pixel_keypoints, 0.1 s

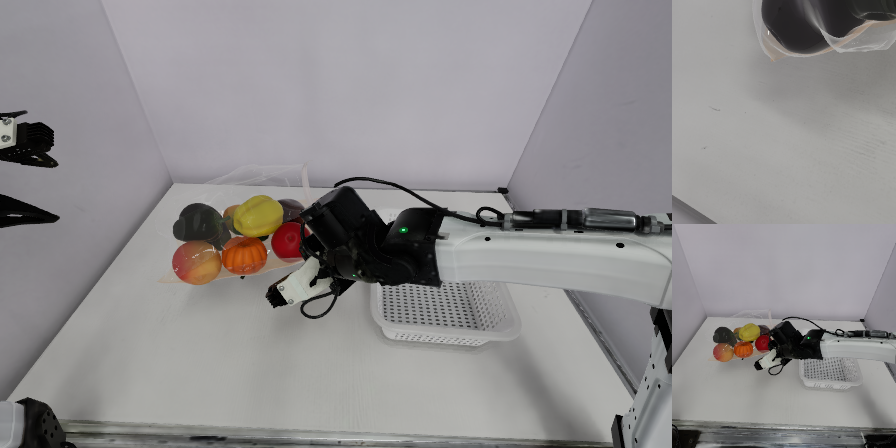R -40 56 549, -44 6 90, 53 82 20, 17. L -422 -52 450, 40 20 89, 33 88 -35, 94. Camera 591, 1 -76 -66

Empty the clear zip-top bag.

R527553470489541480495556473 L110398500213500498212398502
